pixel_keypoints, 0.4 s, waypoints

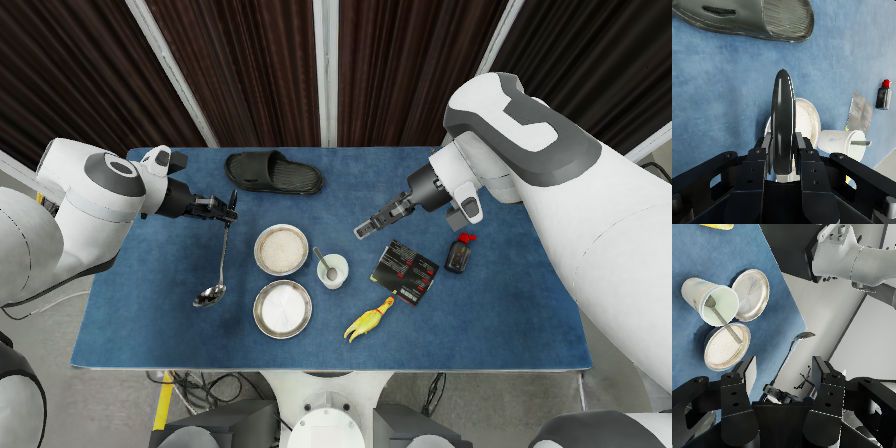R 58 5 668, -78 51 37, -31 20 -93, 50. L -242 -18 804, 63 26 73, 77 -11 -63, 18. Camera 893, 0 -37 -93

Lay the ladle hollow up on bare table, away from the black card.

R591459418554506469548541495 L332490533367521567360518544
